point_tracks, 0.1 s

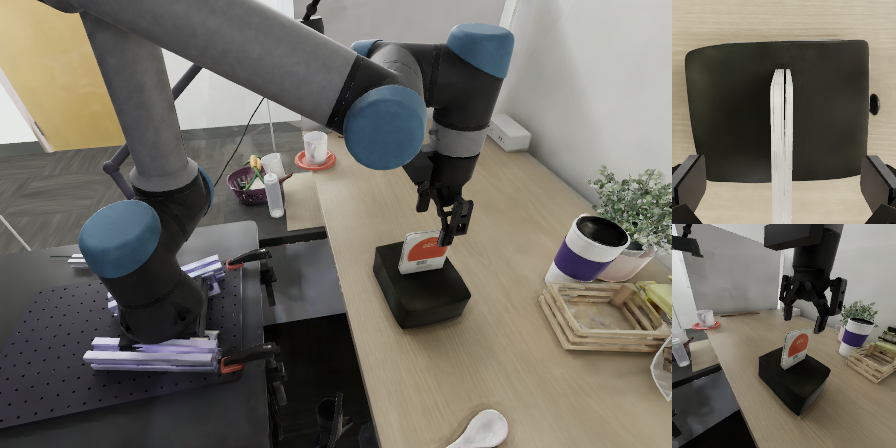R 170 1 586, -1 75 67, -21 -65 73, 85. Camera 577, 0 -75 -67
0: (448.3, 165.7, 0.506)
1: (446.0, 245.4, 0.548)
2: (420.5, 206.3, 0.624)

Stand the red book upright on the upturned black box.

0: (451.4, 153.3, 0.492)
1: (449.3, 236.1, 0.534)
2: (422.8, 197.2, 0.610)
